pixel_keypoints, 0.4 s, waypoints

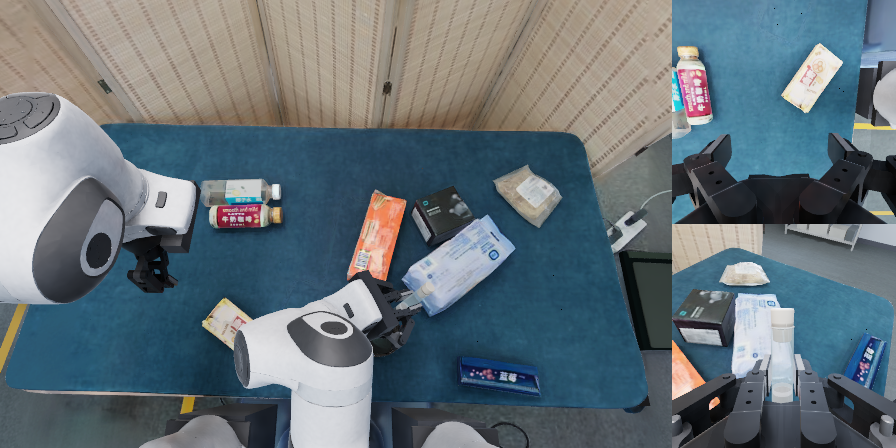R 131 142 672, 76 -7 65, 44 79 -43, 19. L -258 49 598, 1 42 91, -2 91 -42, 85. Camera 868, -1 -39 -92

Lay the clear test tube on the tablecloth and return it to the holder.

R530644526573615514579629525
